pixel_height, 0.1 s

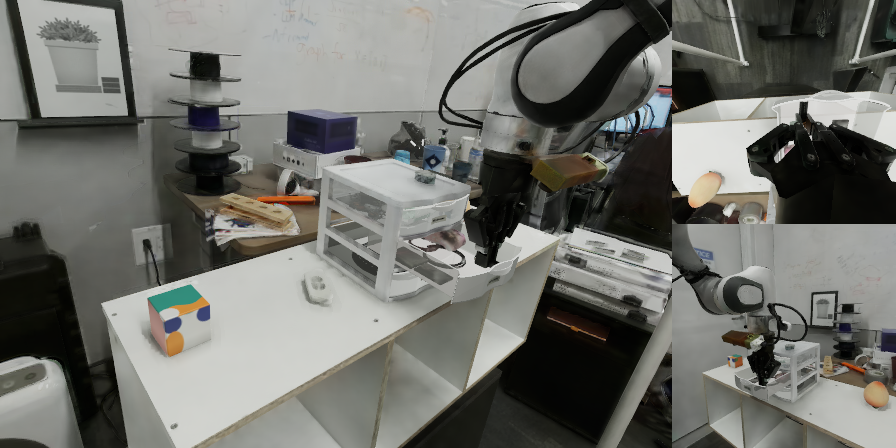R 259 275 546, 1 100 -3, -80 -1 -60, 14. Camera 365, 3 40 92, 100 -9 0

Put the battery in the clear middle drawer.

R484259085503499501514
